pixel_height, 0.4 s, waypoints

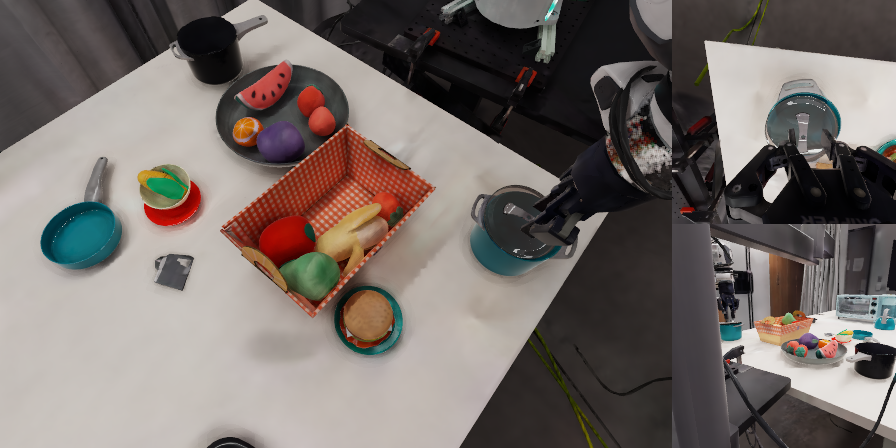R 271 434 228, -8 99 13, -59 6 -81, 40. Camera 550, 0 89 45, 100 0 0

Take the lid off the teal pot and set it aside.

R533215107503501501499
